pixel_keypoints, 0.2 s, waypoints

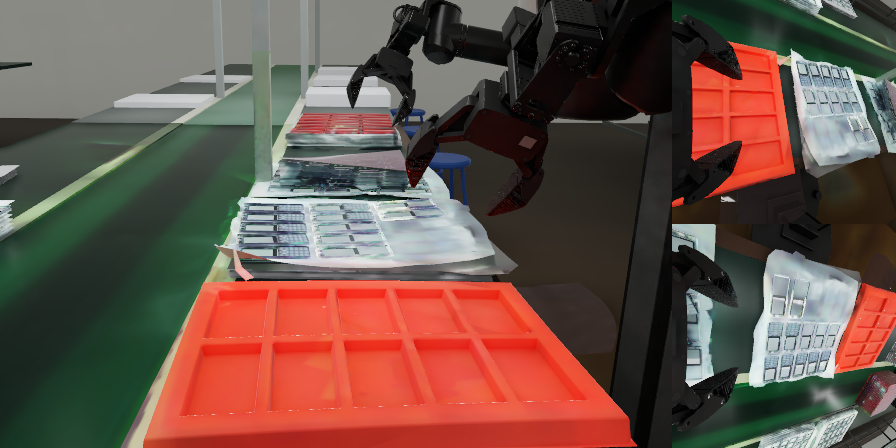R 78 -227 1446, -33 90 -27, -91 -38 -17, 92. L 135 -25 804, -33 62 72, 93 34 13, 92. Camera 397, 1 -96 -29

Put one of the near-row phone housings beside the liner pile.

R552278494561364500515334491 L651360521650493510567442526
